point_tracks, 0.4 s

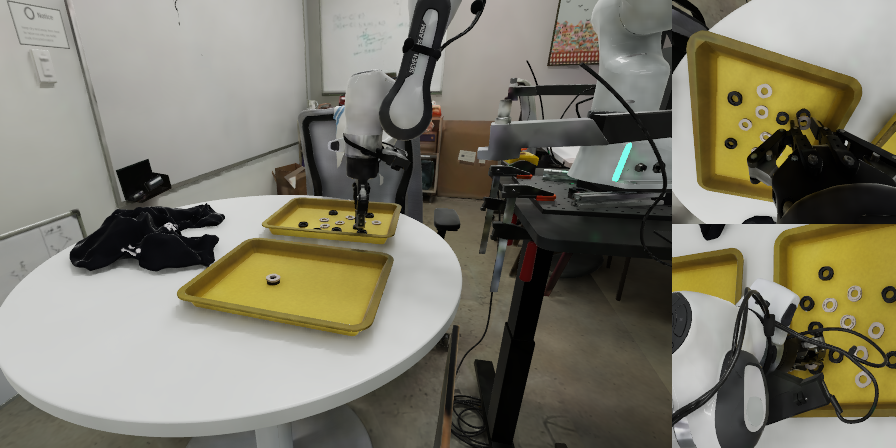R 58 -6 875, -1 94 35, 2 35 -94, 23. Camera 342, -1 -93 -36
0: (361.5, 173.8, 0.833)
1: (358.9, 218.7, 0.896)
2: (360.4, 224.7, 0.855)

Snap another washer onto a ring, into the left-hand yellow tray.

0: (362.5, 171.8, 0.829)
1: (361.5, 218.4, 0.881)
2: (362.1, 221.2, 0.862)
